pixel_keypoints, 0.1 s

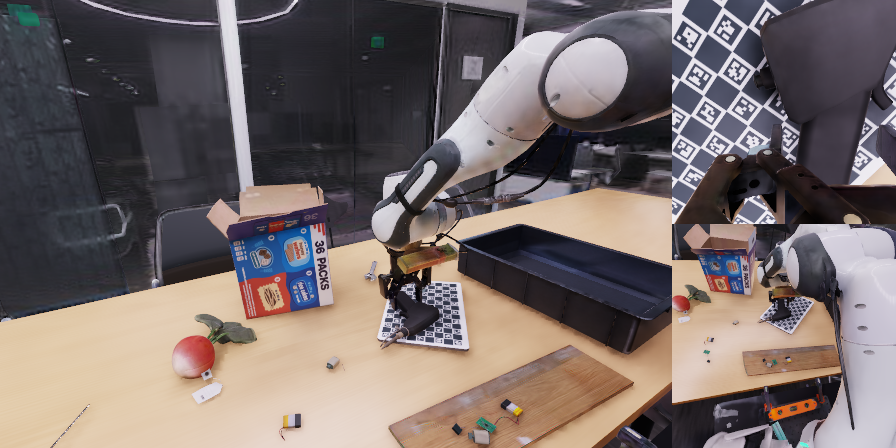R 186 208 855, 12 94 32, -93 22 -30, 72. Camera 506, -2 -95 -32

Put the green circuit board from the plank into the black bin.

R570541473589598473555613474
